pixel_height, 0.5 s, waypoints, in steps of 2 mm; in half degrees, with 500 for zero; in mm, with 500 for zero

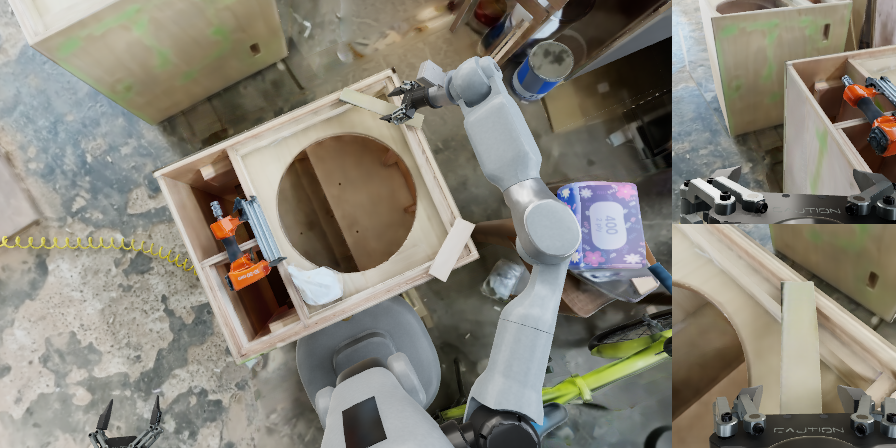R 139 1023 371, -53 84 12, 32 6 95, 70. L -447 852 -348, -7 58 81, 100 0 8, 101. Camera 1807, 0 100 5, 100 0 0

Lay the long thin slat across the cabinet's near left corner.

R384107389500500501430
